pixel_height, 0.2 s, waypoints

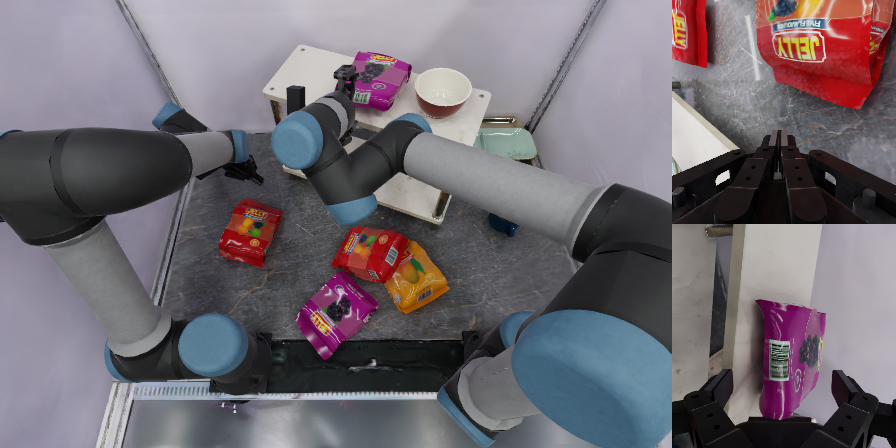R 13 537 607, 31 47 83, 8 -88 47, 85. L -268 853 650, 63 76 -13, -75 65 14, 1. Camera 947, -4 86 50, 100 5 0

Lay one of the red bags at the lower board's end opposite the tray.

R349106420500500500501 L257179094500500500499
